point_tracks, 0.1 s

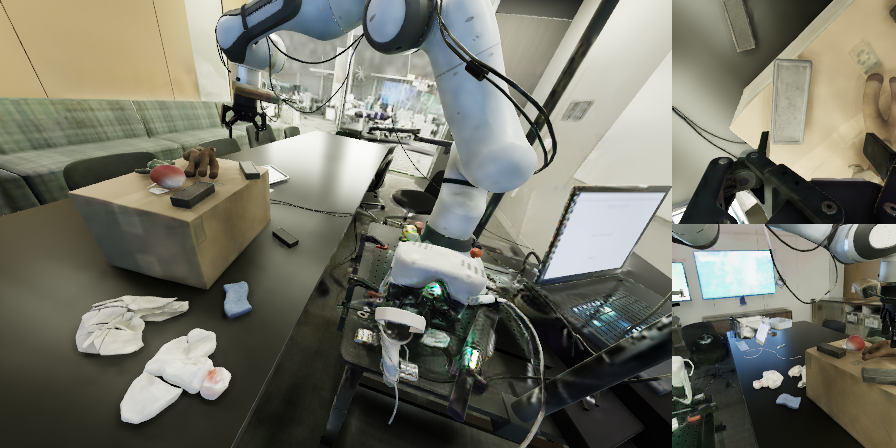R -336 -307 771, -24 85 48, -79 12 -61, 87. Camera 595, 15 -84 -53
0: (245.3, 103.3, 0.714)
1: (258.7, 141.8, 0.803)
2: (227.9, 138.1, 0.738)

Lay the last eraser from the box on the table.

0: (246.0, 114.9, 0.730)
1: (262.5, 150.7, 0.820)
2: (232.1, 149.8, 0.766)
